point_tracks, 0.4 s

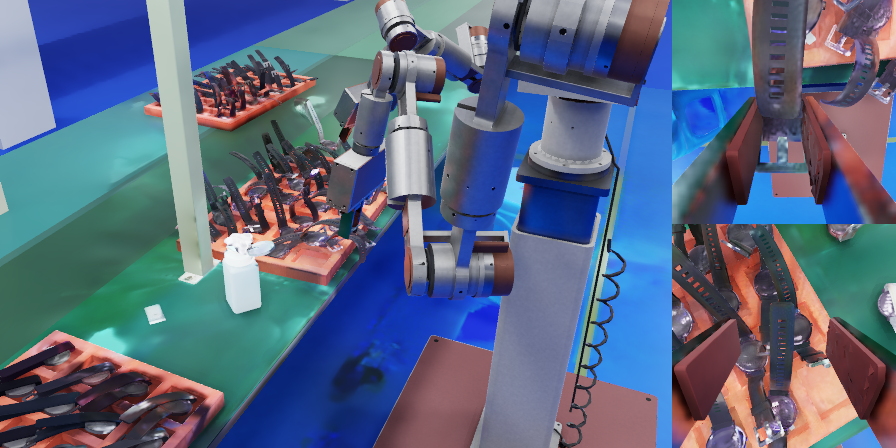R 40 -215 1533, -31 52 80, 78 -35 53, 49. L 23 7 1179, -17 84 52, 46 -40 79, 21. Camera 701, 0 -87 -49
0: (371.0, 99.0, 1.438)
1: (341.7, 137.1, 1.515)
2: (364.0, 129.2, 1.552)
10: (361.1, 169.8, 1.117)
11: (353.3, 223.5, 1.195)
12: (343.4, 232.5, 1.163)

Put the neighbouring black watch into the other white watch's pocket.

0: (368.9, 102.1, 1.443)
1: (340.5, 139.7, 1.522)
2: (361.2, 132.5, 1.555)
10: (362.1, 175.3, 1.119)
11: (351.9, 229.6, 1.193)
12: (345.0, 236.4, 1.169)
